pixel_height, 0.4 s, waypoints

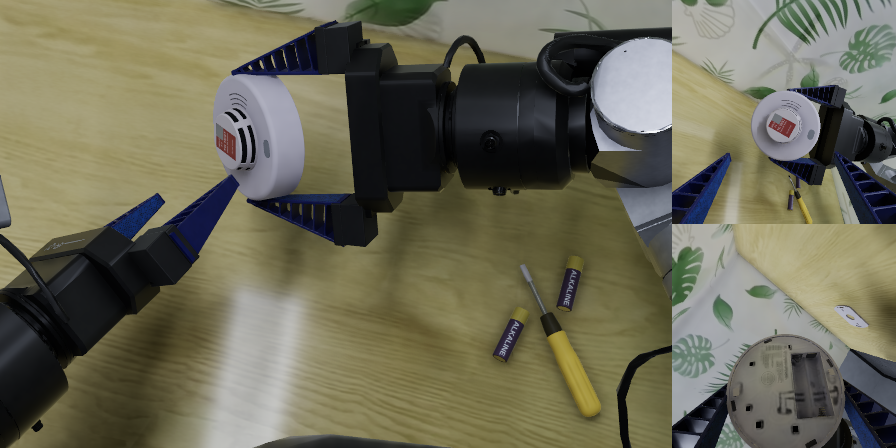R -61 698 319, -93 34 16, 9 61 -79, 97. L -107 677 263, 56 27 78, 61 -77 -17, 103. Camera 885, 0 94 34, 100 0 0

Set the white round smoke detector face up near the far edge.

R252135193488504510459 L190189211500500498500
